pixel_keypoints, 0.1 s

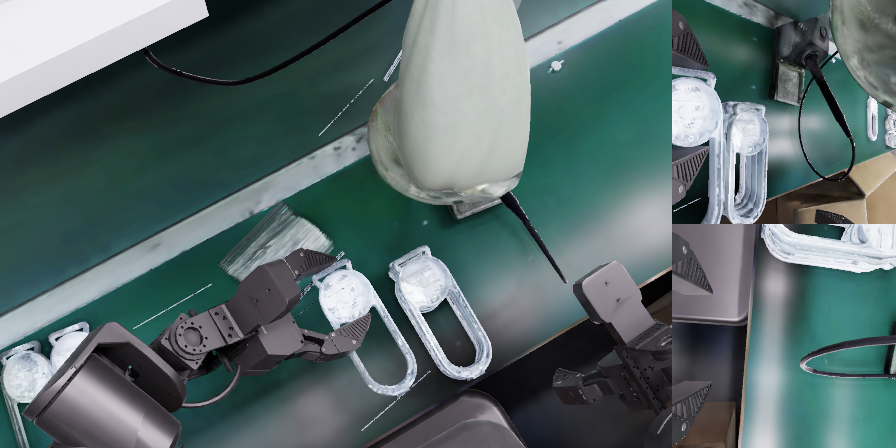R 310 163 995, -9 10 99, 83 -54 13, 82. L 11 80 964, 63 -21 75, 51 84 -20, 71. Camera 1051, 0 -28 -96

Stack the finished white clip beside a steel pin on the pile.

R799710500719737500788664500 L453646503539643503505559500
